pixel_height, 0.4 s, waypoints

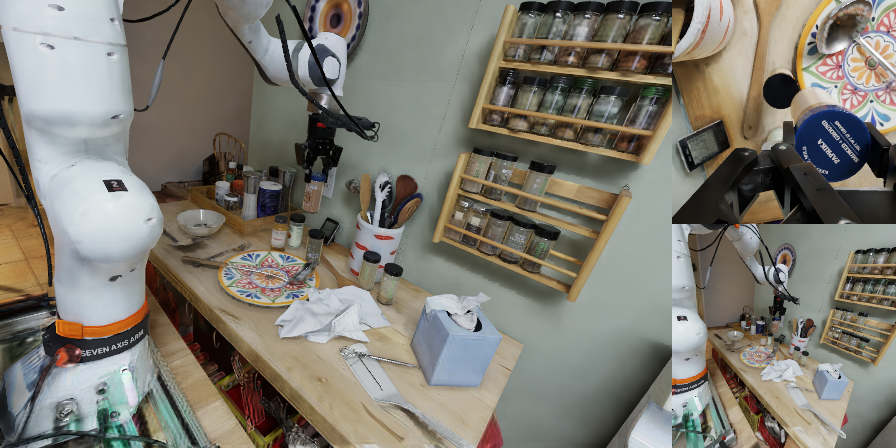R -11 237 873, 5 100 -7, -80 0 -61, 51. Camera 507, 7 38 92, 98 -18 0

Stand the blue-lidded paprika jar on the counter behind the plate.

R306195203499498501460
